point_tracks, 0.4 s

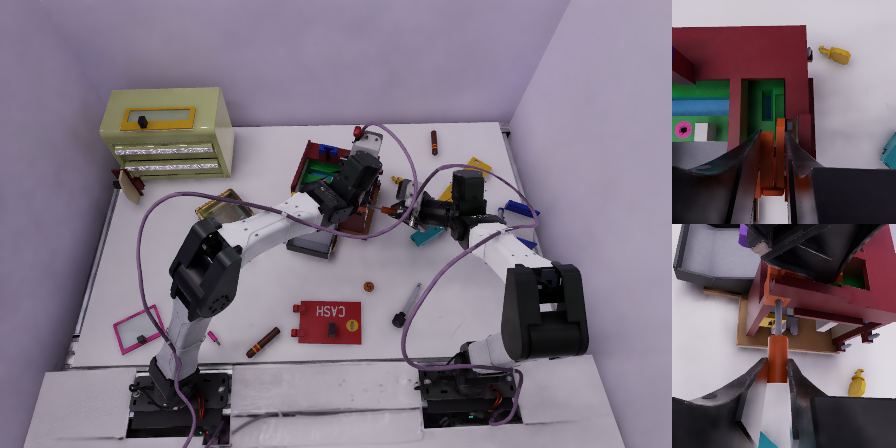R 134 -30 970, -86 -15 49, 24 -96 14, 16. L 55 -97 986, 23 -45 86, 96 25 -12, 19. Camera 958, 1 -51 -86
0: (444.4, 218.2, 0.911)
1: (391.8, 218.5, 0.968)
2: (395.3, 203.6, 0.973)
10: (349.0, 203.8, 0.882)
11: (367.3, 185.1, 0.983)
12: (351.3, 181.2, 0.988)

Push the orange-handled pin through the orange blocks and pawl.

0: (440.9, 217.6, 0.912)
1: (389.2, 214.3, 0.969)
2: (391.1, 206.0, 0.971)
10: (349.0, 203.8, 0.882)
11: (363.4, 184.2, 0.985)
12: (355.2, 182.2, 0.987)
